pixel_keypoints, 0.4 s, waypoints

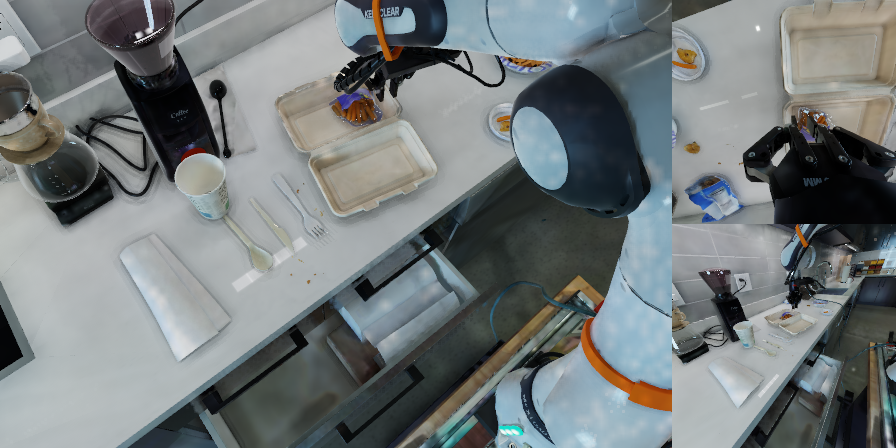R 101 -263 966, 1 46 89, -93 34 -17, 22. Camera 836, 0 -45 -89

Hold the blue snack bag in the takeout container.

R550257545552319541536326542
